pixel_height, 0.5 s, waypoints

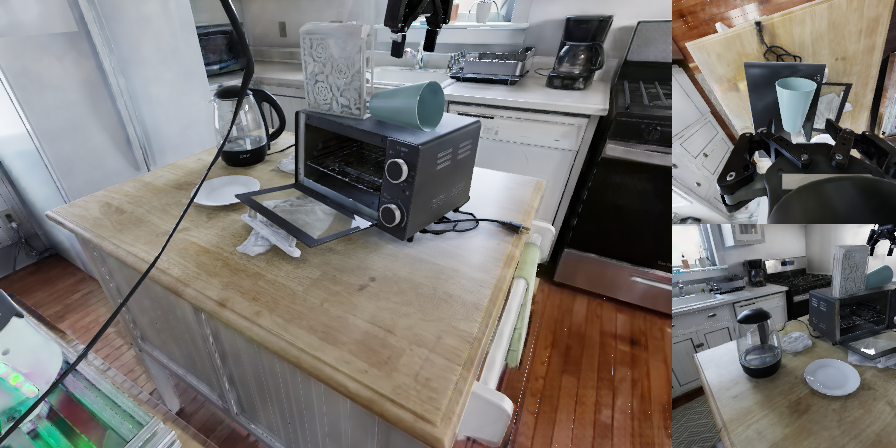R 134 83 690, -10 99 10, -73 0 -68, 88. Camera 415, -2 53 85, 100 4 0

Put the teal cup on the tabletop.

R403109237500500500500
